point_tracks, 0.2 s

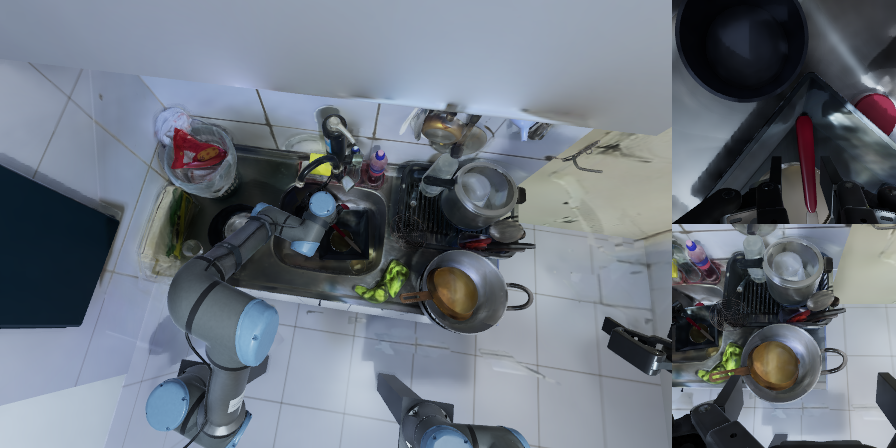R 437 149 486, 5 -21 98, 99 11 -3, 88. L -28 -7 1277, 4 17 98, 77 -63 8, 28. Camera 1312, 0 -29 -96
0: (727.1, 382.0, 0.369)
1: (599.5, 322.0, 0.487)
2: (675.0, 331.0, 0.484)
10: (326.7, 216.0, 1.159)
11: (333.6, 218.1, 1.279)
12: (323.9, 226.1, 1.275)

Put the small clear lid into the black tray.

0: (726.9, 381.9, 0.369)
1: (599.4, 322.0, 0.488)
2: (674.9, 330.9, 0.485)
10: (324.4, 216.0, 1.146)
11: (331.6, 218.3, 1.266)
12: (321.5, 226.0, 1.263)
